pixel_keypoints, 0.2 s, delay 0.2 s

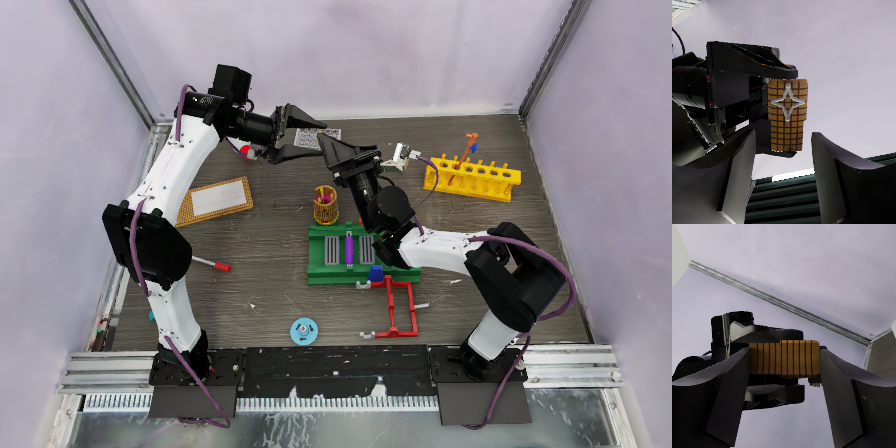R -14 -160 807, -34 -93 16, 16 11 98, 58. L -36 -163 793, 91 18 36, 16 -98 9, 48. Camera 950, -3 -50 -87

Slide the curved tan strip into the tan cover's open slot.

R513462500490372509495387492 L422351505484354504480398504
